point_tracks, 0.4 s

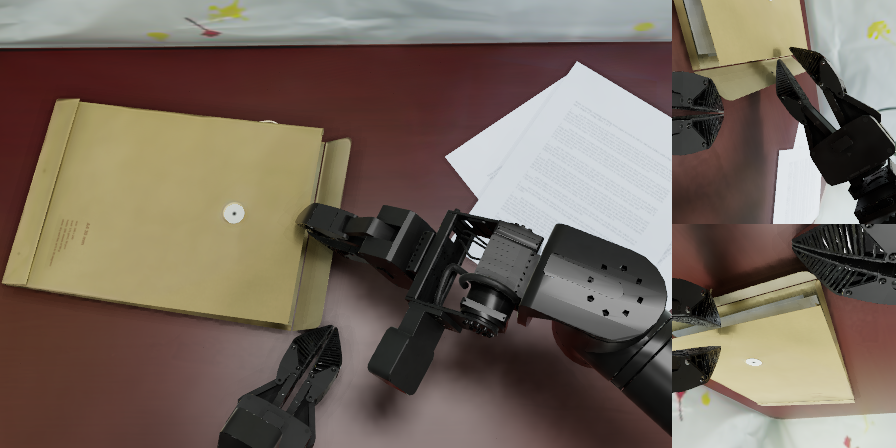R -28 2 877, -70 -18 69, -55 -49 -68, 19. L -8 124 878, 45 -67 59, 88 46 -16, 0. Camera 890, 0 -31 -95
0: (391.1, 246.7, 0.794)
1: (320.2, 233.9, 0.890)
2: (300.4, 217.0, 0.864)
10: (275.2, 424.1, 0.808)
11: (337.1, 339.9, 0.876)
12: (321.3, 331.3, 0.880)

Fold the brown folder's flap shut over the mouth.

0: (440.2, 248.8, 0.784)
1: (370.2, 243.0, 0.889)
2: (340.5, 214.0, 0.850)
10: (233.8, 452.7, 0.767)
11: (299.8, 369.2, 0.847)
12: (283.6, 360.2, 0.850)
